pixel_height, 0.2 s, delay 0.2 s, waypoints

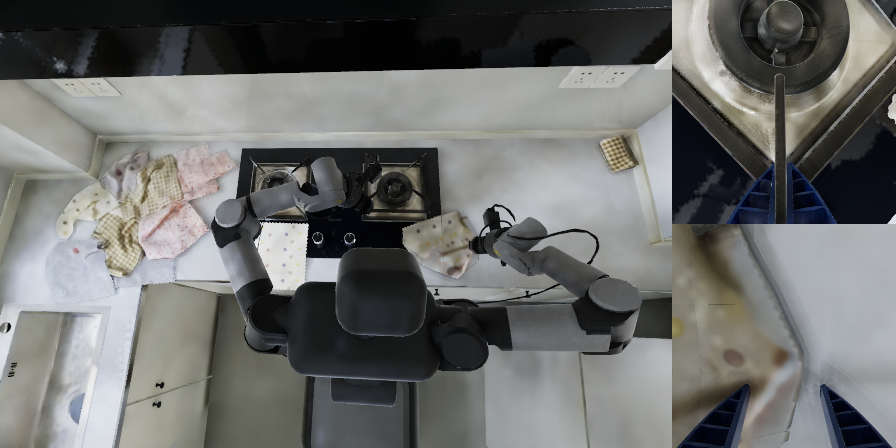R 406 1173 256, -1 98 20, 100 1 -2, 47. L 31 1094 392, 40 91 11, 68 -21 -70, 5. Camera 1196, -7 96 28, 100 7 0

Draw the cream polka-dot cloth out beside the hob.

R476247028500499508508 L368204102500500500495
